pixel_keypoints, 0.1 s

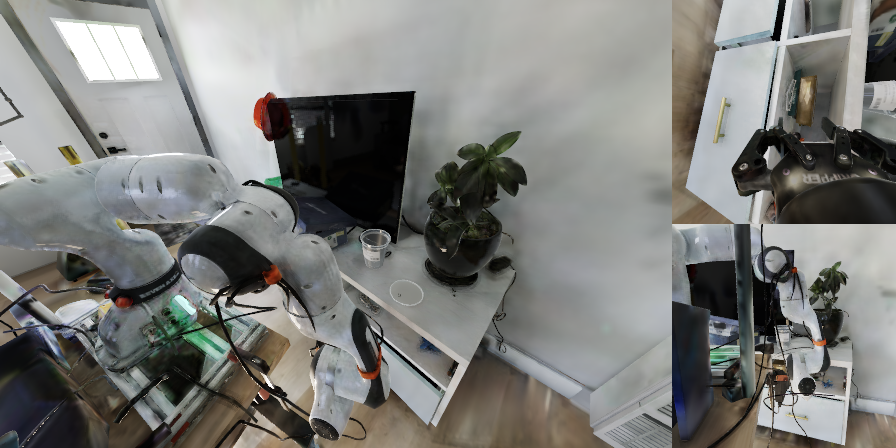R 93 385 774, 34 -17 93, 10 -97 -21, 70. Camera 842, -8 -84 -54

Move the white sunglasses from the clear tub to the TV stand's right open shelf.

R517695502524676503527640500
